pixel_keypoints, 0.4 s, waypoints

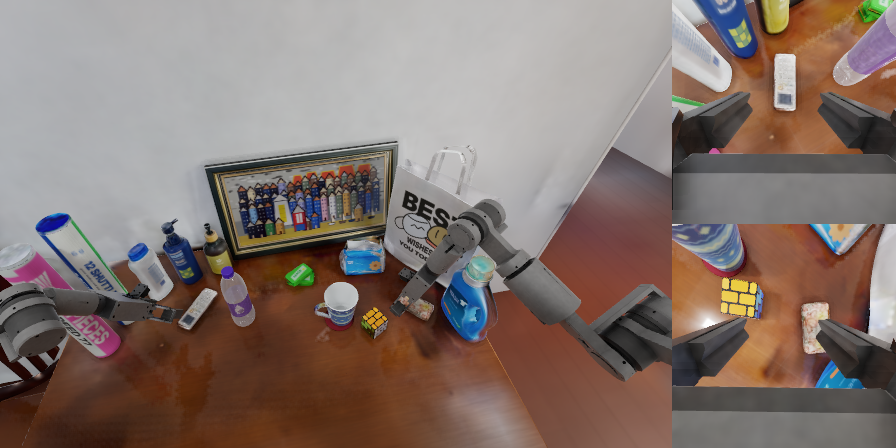R 185 210 870, -14 55 82, 68 -54 49, 73. L -445 223 841, 19 29 94, 94 22 -26, 73. Base. Camera 860, -1 -73 -69

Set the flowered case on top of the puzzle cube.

R597570559578621547594582550 L296623500347635499317618501 B500500500
